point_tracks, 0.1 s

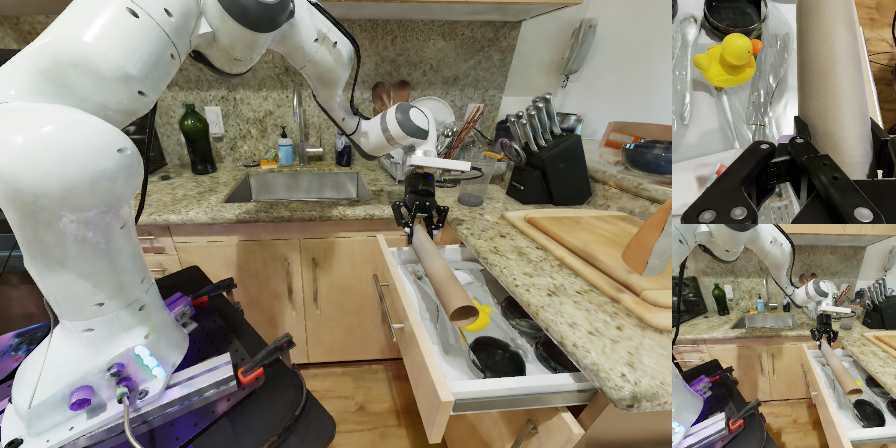R 200 41 633, -7 96 -26, -99 -9 -7, 43. Camera 346, 0 -89 -46
0: (419.7, 194.0, 0.665)
1: (433.2, 242.4, 0.635)
2: (407.2, 240.0, 0.631)

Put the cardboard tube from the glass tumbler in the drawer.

0: (418.4, 219.4, 0.701)
1: (424.5, 265.6, 0.672)
2: (415.2, 265.0, 0.669)
